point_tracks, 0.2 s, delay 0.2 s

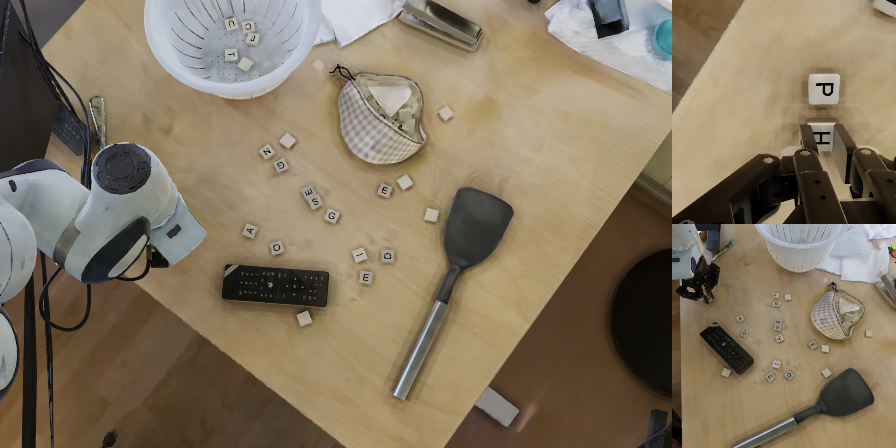R -255 20 1447, 0 25 97, 2 -97 25, 17. Camera 1421, 0 -26 -97
0: (156.8, 216.6, 1.331)
1: (170.7, 248.7, 1.442)
2: (172.2, 225.3, 1.451)

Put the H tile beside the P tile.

0: (152.6, 216.9, 1.332)
1: (166.8, 243.7, 1.446)
2: (167.6, 231.2, 1.451)
